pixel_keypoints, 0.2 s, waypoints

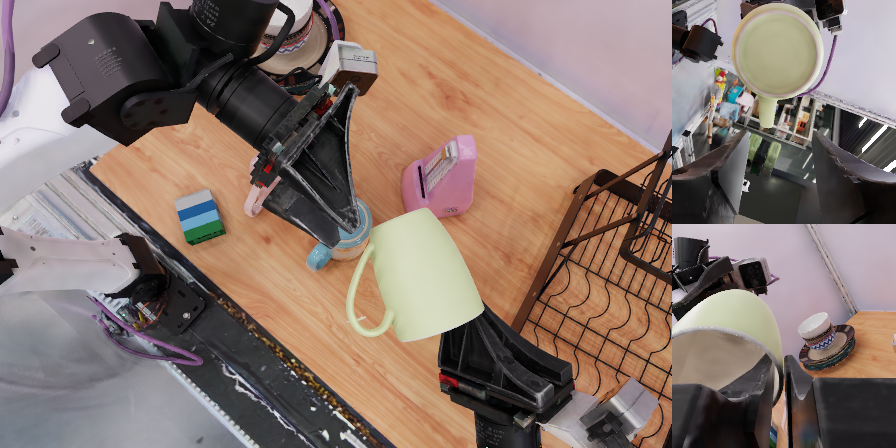R 122 69 421, -13 -98 -14, 78 -19 60, 6. L 4 -2 387, 78 61 10, 33 -26 -91, 47. Camera 763, 0 -25 -97

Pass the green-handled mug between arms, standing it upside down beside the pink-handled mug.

R637778503621610508633601500 L393421540512527518496544523
